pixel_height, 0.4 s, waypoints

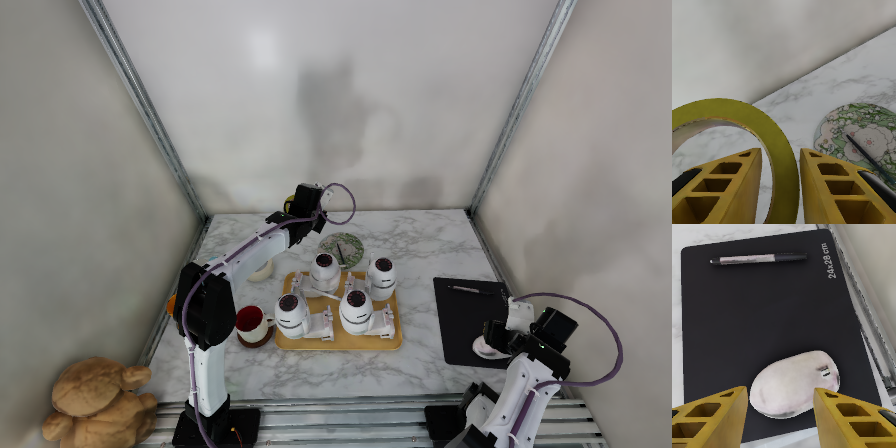R 415 727 298, 19 78 59, 96 -2 -27, 41. L -85 605 641, 8 55 83, 88 36 -32, 22. Camera 841, -2 72 69, 100 2 0

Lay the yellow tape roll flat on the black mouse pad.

R499327122507493502499 L317204273506505498478
